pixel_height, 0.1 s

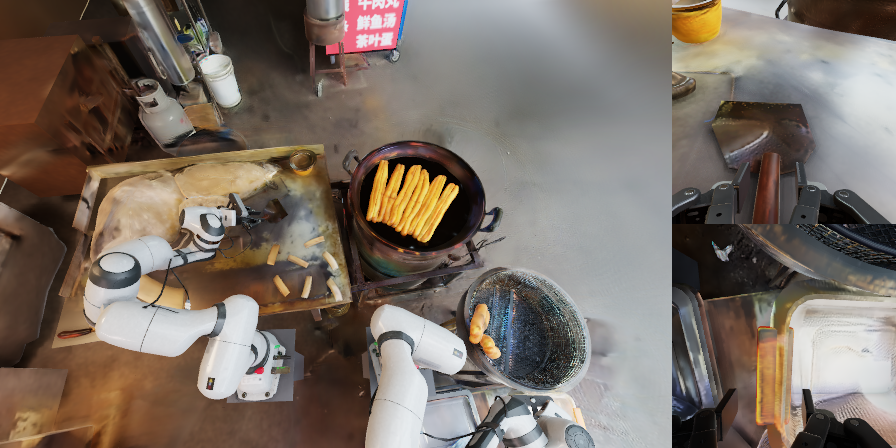R 616 1189 -156, 12 99 -3, 99 -12 -1, 57. L -356 1180 652, 64 67 38, 52 -1 -85, 42. Camera 1335, 0 89 46, 100 0 0

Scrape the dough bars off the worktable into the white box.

R515422120503503498501 L262218130501498500501
